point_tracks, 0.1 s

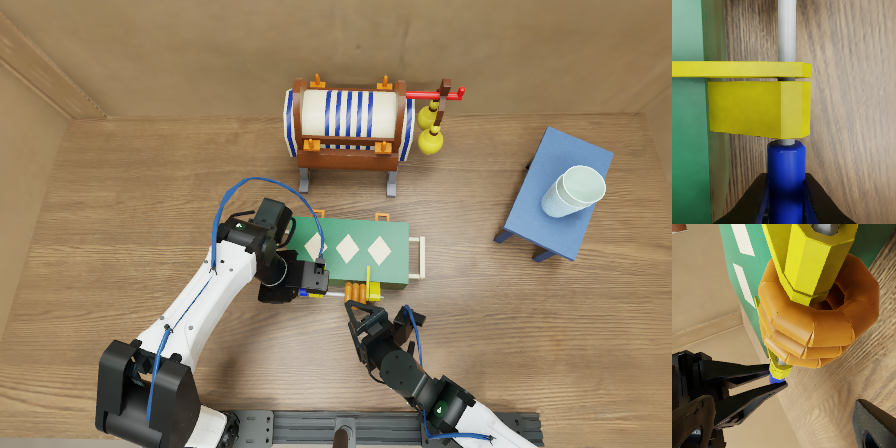R 32 182 724, -59 -49 64, 12 73 67, 66. L -86 140 770, 30 49 82, -8 87 -49, 16. Camera 869, -3 -33 -94
0: (394.0, 360.3, 0.647)
1: (349.8, 303.4, 0.695)
2: (354.0, 327.9, 0.753)
10: (269.6, 268.5, 0.672)
11: (294.2, 298.9, 0.762)
12: (296.4, 282.7, 0.779)

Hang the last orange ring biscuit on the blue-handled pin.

0: (393.9, 360.4, 0.647)
1: (349.8, 303.4, 0.695)
2: (354.0, 328.0, 0.753)
10: (271.7, 268.4, 0.672)
11: (296.5, 295.3, 0.765)
12: (297.7, 286.2, 0.775)
